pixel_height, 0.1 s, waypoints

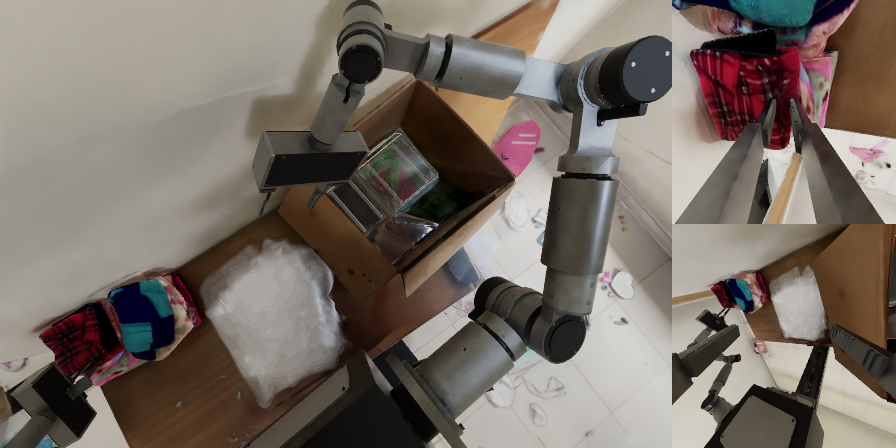R -92 609 141, -39 85 -35, 85 48 22, 92. L -636 923 -211, -19 92 35, 44 40 -80, 15. Camera 1114, 0 98 17, 100 0 0

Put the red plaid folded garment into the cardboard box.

R259220483469546493500 L089368191500500500485
